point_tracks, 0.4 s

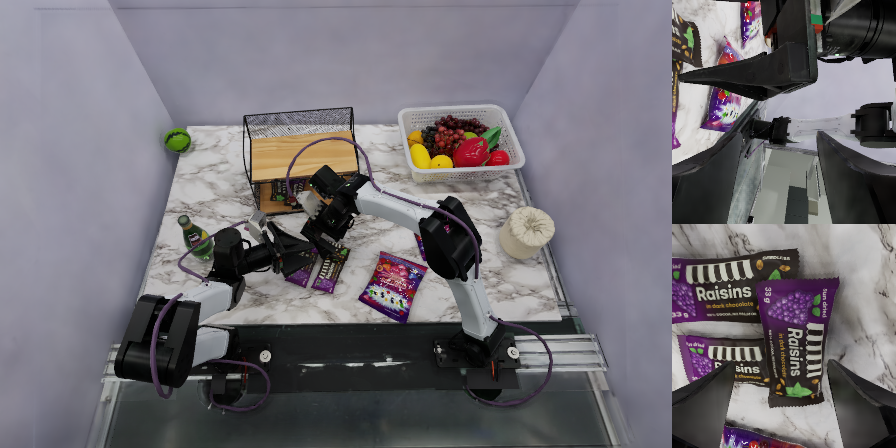R -23 55 1019, -43 49 76, 35 -68 64, 75. L -71 68 905, 87 -32 38, 12 -61 -78, 61. Camera 954, 0 -51 -86
0: (347.5, 222.5, 0.928)
1: (321.0, 256.7, 0.988)
2: (333.8, 232.2, 1.049)
10: (260.7, 270.0, 0.859)
11: (308.1, 242.4, 0.873)
12: (306.2, 260.8, 0.937)

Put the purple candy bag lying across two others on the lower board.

0: (346.2, 226.7, 0.955)
1: (319.2, 258.0, 1.018)
2: (332.3, 233.9, 1.077)
10: (260.7, 269.8, 0.860)
11: (308.1, 242.1, 0.873)
12: (306.1, 260.7, 0.938)
